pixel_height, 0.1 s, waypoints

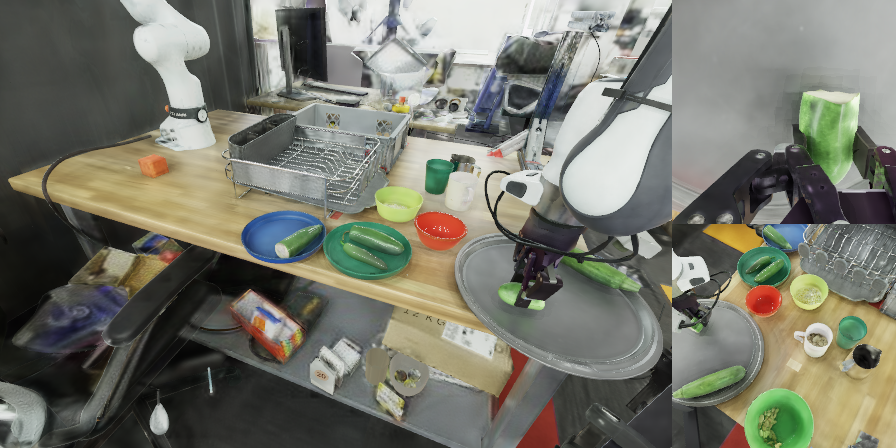R 329 403 405, -1 100 0, -21 0 -98, 37. Camera 436, 1 55 83, 100 -2 0

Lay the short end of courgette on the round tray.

R517292027500500501463
